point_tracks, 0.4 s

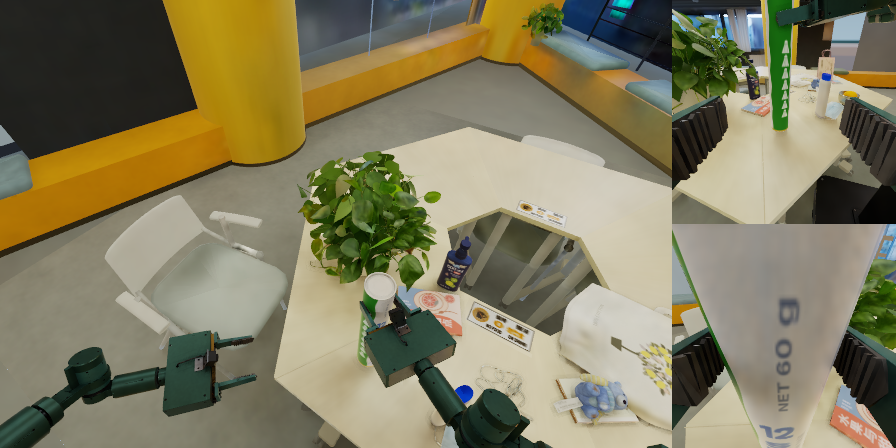R 95 175 713, -38 -52 77, 92 -29 26, 68. L -197 302 719, 96 -12 25, 26 70 -66, 80. Base. Camera 1003, 0 -69 -73
0: (408.6, 346.1, 0.621)
1: (361.0, 309.7, 0.702)
2: (395.9, 295.7, 0.724)
10: (191.0, 370.6, 0.690)
11: (250.0, 381.1, 0.686)
12: (246.7, 337.4, 0.752)
base: (0.000, 0.000, 0.000)

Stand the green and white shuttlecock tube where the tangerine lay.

0: (402.4, 356.0, 0.642)
1: (365.0, 316.5, 0.728)
2: (382.9, 309.1, 0.741)
10: (190.9, 370.7, 0.690)
11: (249.9, 381.0, 0.686)
12: (246.6, 337.6, 0.752)
